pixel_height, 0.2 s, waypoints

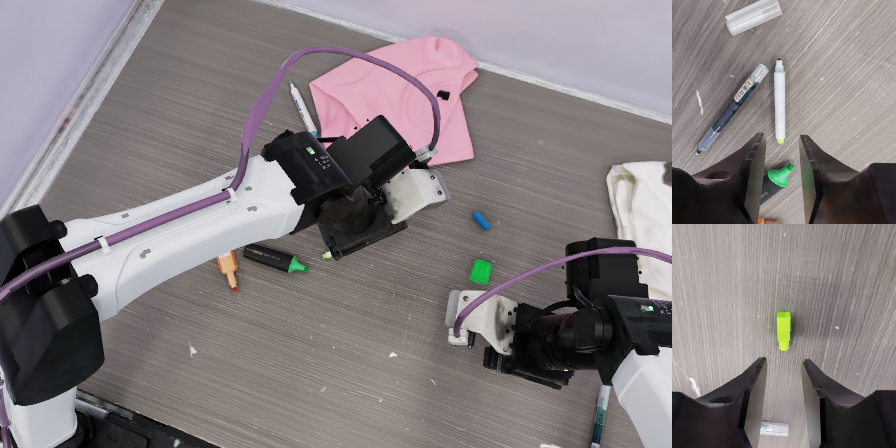R 229 679 73, -32 94 8, 23 -1 97, 28. L 16 677 229, 32 94 13, 35 1 -94, 26. Camera 740, 0 94 34, 100 1 0

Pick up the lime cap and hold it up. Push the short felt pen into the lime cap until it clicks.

R517354060499500500499 L351237060500499500499
